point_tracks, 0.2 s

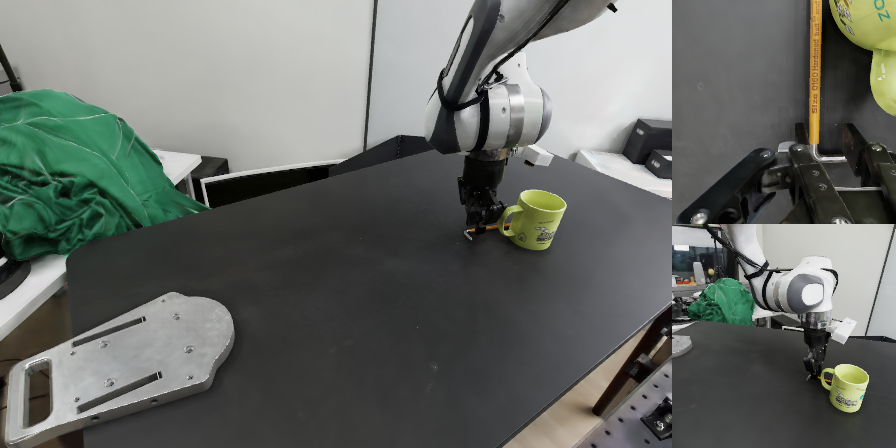R 297 2 824, 10 81 58, 25 54 -80, 30. Camera 479, 3 -83 -56
0: (482.6, 175.0, 0.755)
1: (469.6, 218.7, 0.845)
2: (482.5, 231.6, 0.804)

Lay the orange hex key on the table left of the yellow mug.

0: (482.4, 178.4, 0.762)
1: (473.1, 224.6, 0.840)
2: (478.3, 229.8, 0.824)
